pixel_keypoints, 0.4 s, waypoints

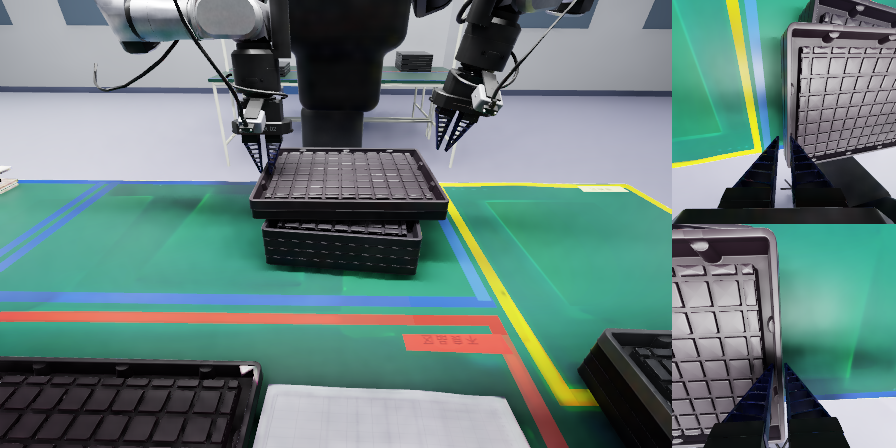R -155 -119 710, 0 92 40, -100 0 1, 18. L 226 -164 677, -21 82 53, -98 -18 -11, 18. Camera 406, 1 -84 -54

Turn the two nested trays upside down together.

R423307470436397472422397472 L630296500599383500614387499
